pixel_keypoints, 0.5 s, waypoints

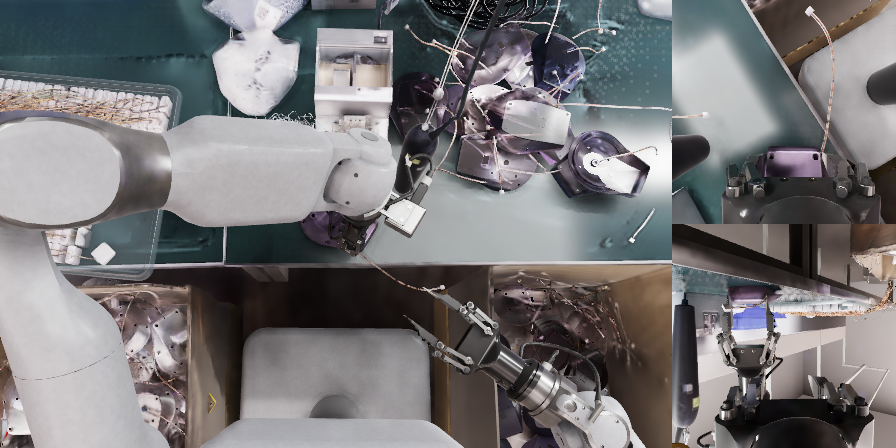R 127 123 821, -81 -57 12, -59 79 -17, 49. L 53 16 943, 10 27 96, -51 84 -19, 66. Camera 951, 0 -22 -98

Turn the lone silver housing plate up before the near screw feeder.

R650696500597594501570654500 L526485517523530520535498511
